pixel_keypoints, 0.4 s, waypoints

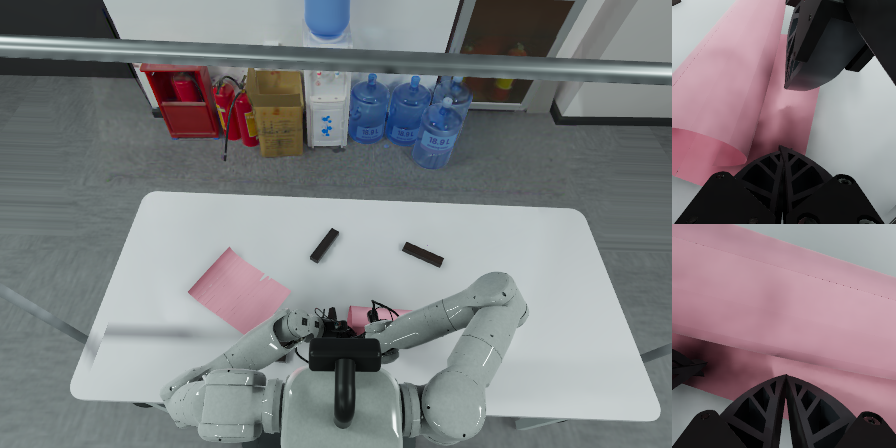R 127 367 1263, 1 20 98, 98 -19 3, 0. L 57 365 1272, 72 27 64, 9 88 -47, 0. Camera 1277, 3 -55 -83

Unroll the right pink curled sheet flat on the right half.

R542674509535670508541669508 L491661507517671507517662507
